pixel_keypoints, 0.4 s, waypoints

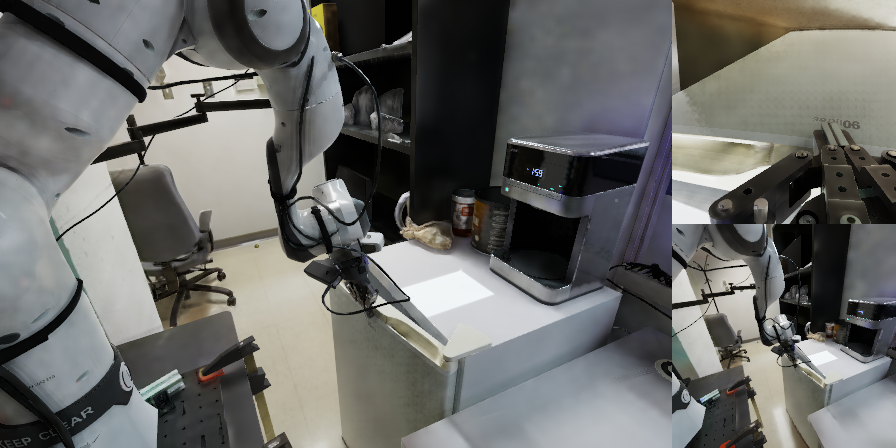R 82 223 822, 30 92 25, -48 -8 87, 0. Camera 528, -7 -91 -41

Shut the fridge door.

R528564531543627527539623528
